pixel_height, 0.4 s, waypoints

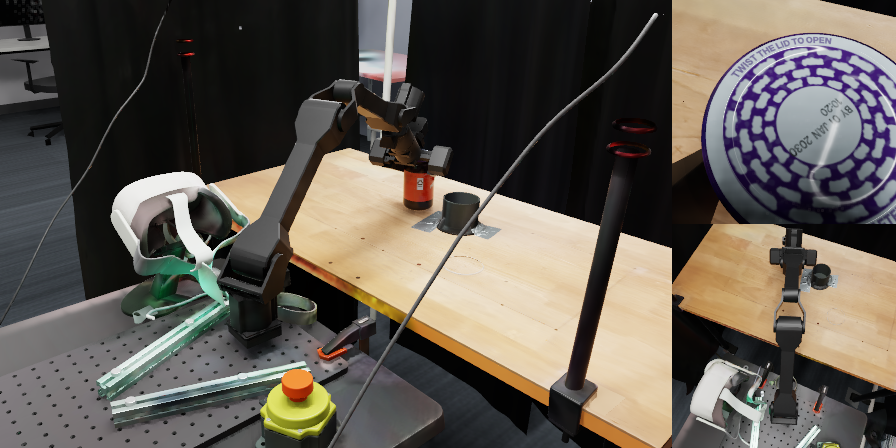R 192 454 1350, 37 68 63, 87 -1 -50, 67. Camera 547, 0 40 92, 100 0 0

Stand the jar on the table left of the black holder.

R418173088500500500519
